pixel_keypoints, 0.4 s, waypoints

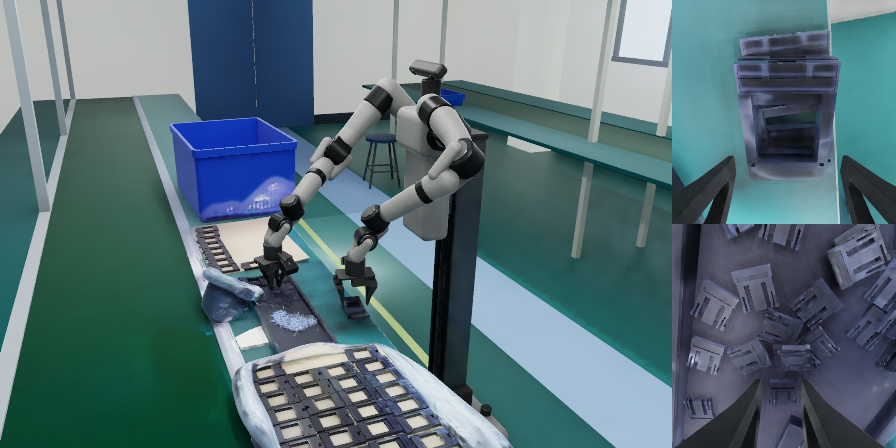R -186 183 1859, 0 94 35, -80 21 -56, 25. L 53 218 1722, 1 94 34, 98 -7 17, 67. Camera 842, 0 -94 -34

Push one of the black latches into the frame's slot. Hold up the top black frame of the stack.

R437539501446590502432597499 L519561501535617502503622501
